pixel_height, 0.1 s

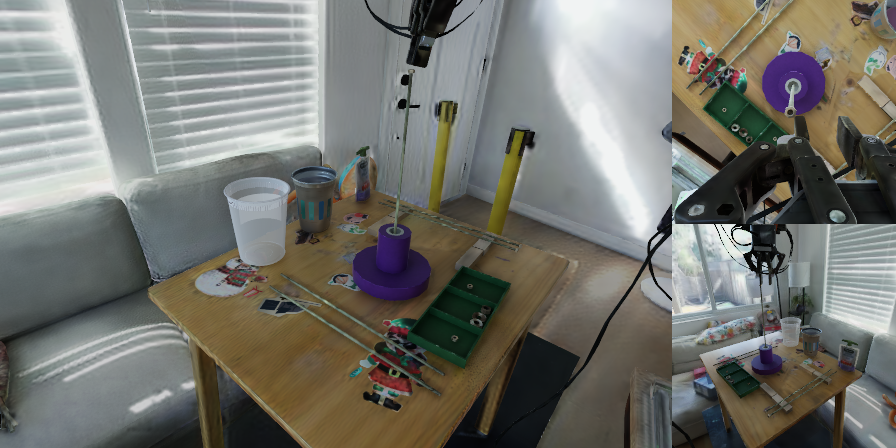R 116 58 600, -17 98 -8, -7 7 99, 28. Camera 424, 1 48 88, 100 -2 0

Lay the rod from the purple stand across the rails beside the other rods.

R426065356489486527499
